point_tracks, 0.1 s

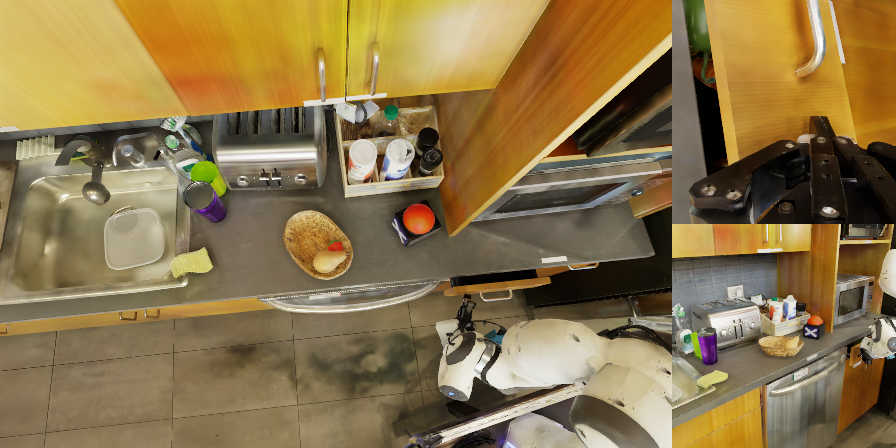R 416 235 1172, 36 -55 75, -13 77 63, 0. Camera 1095, -1 -29 -96
0: (462.8, 326.7, 1.082)
1: (467.8, 296.0, 1.166)
2: (465.6, 300.1, 1.178)

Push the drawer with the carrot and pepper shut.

0: (462.7, 318.6, 1.100)
1: (465.2, 286.5, 1.180)
2: (462.9, 290.2, 1.194)
